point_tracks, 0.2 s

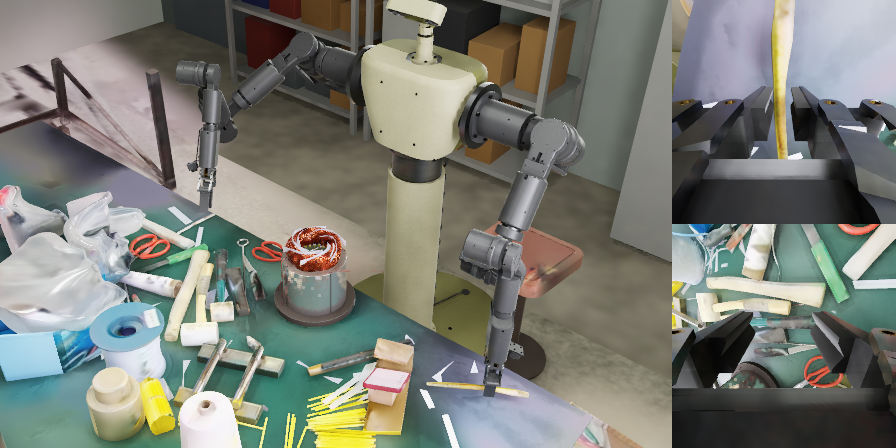R -341 -45 1991, -9 98 18, -3 -18 98, 53. L 331 348 1639, -2 84 55, -15 54 -83, 16. Camera 1265, 0 -83 -56
0: (208.5, 161.1, 1.970)
1: (203.8, 209.0, 1.955)
2: (207.6, 204.5, 2.027)
10: (497.0, 343.5, 1.573)
11: (489.6, 391.2, 1.624)
12: (489.2, 379.1, 1.654)

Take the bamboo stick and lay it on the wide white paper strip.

0: (209.2, 160.6, 1.960)
1: (202.1, 208.2, 1.943)
2: (207.7, 204.7, 2.014)
10: (499.0, 339.5, 1.565)
11: (490.2, 386.9, 1.617)
12: (490.0, 377.2, 1.642)
